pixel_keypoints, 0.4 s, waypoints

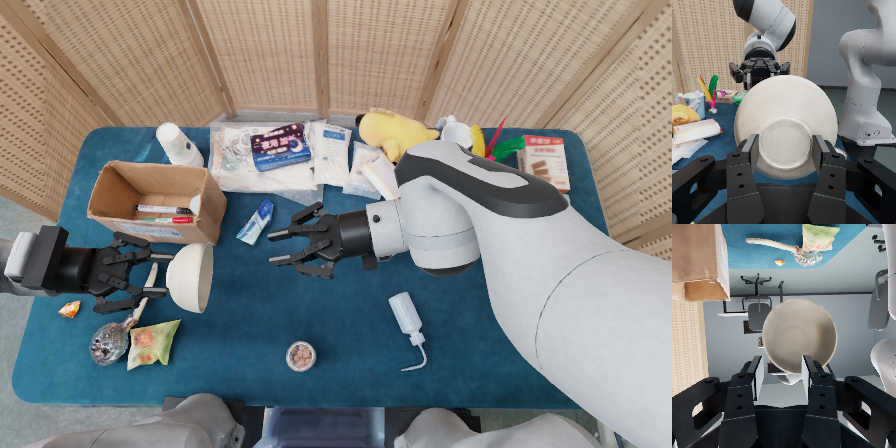R -95 41 614, -98 19 11, 13 91 -39, 34. L -291 85 606, 99 7 15, -1 92 -40, 45. Camera 861, 0 -36 -93

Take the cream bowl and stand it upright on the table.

R498510539430508514432547520 L266578512340589508341567480
